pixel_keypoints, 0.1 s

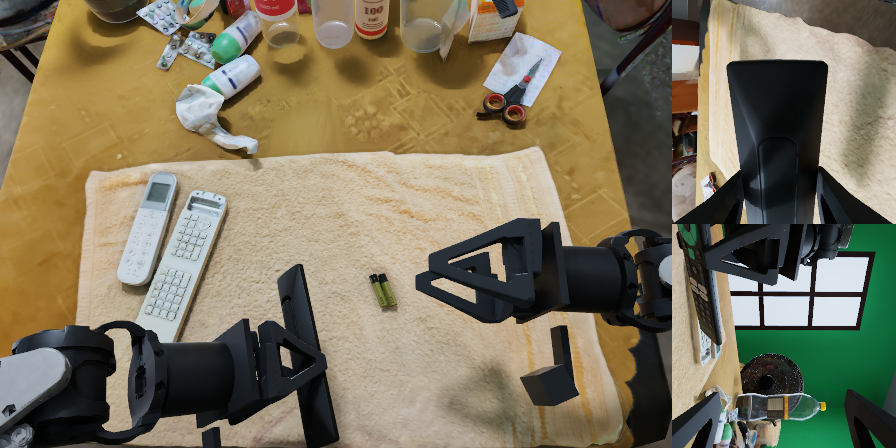R 87 44 405, -100 -3 5, -4 -35 -93, 77. L -33 145 454, 76 15 63, -61 49 62, 44. Camera 584, -5 -36 -93

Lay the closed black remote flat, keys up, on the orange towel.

R718582515576594519590551512 L344698525463704476486683461
